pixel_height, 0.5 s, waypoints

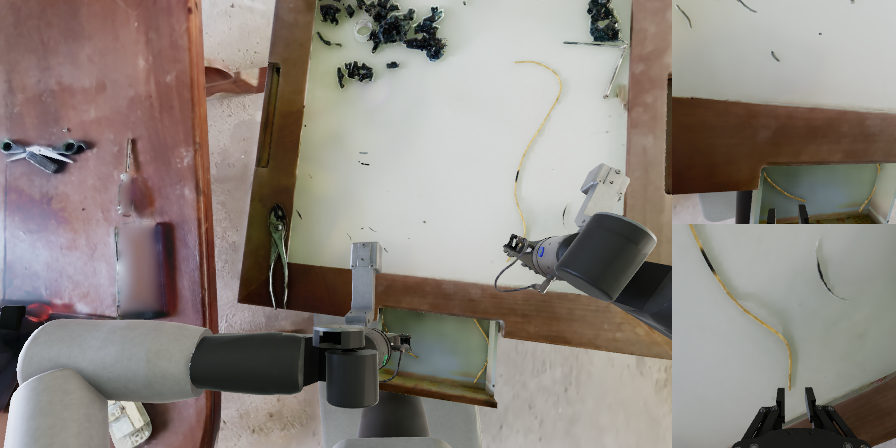R 219 673 11, -1 100 0, 79 0 -62, 20. L -1 684 -133, 21 97 -10, 98 -21 4, 24. Camera 723, -15 98 11, 99 15 0

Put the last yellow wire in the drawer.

R520255050501501499499 L392339039500500500501
